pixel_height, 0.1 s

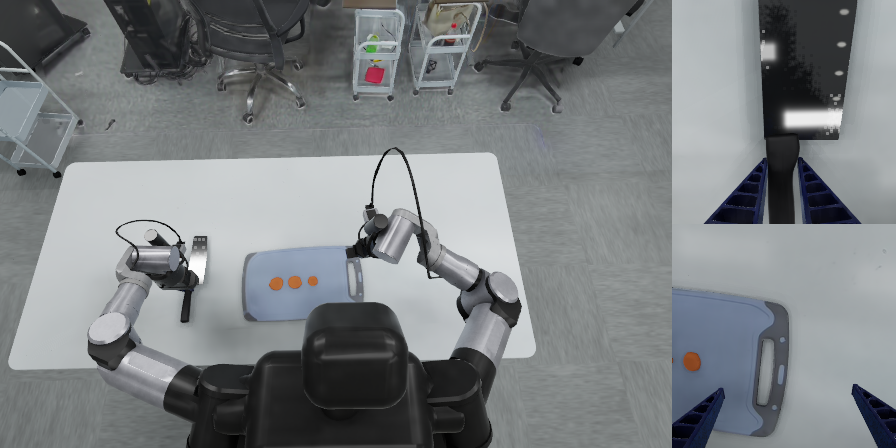R 89 1120 401, -18 95 26, 97 13 22, 103. L -494 1246 317, 0 100 0, 100 0 3, 26. Camera 1275, -1 92 40, 100 1 0

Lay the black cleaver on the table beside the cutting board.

R368251154 L189290022500500500489
